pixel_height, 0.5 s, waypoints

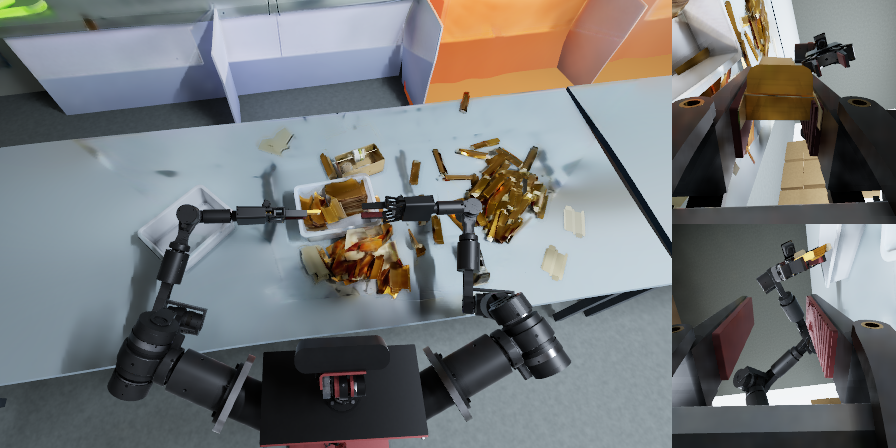R 99 1040 616, -100 -1 -5, 0 99 -13, 40. L -117 1094 633, 98 18 13, 20 -95 -24, 26. Camera 1313, 0 88 48, 100 0 0

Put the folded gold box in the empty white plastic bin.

R366211272500500500501 L259212183545502529496
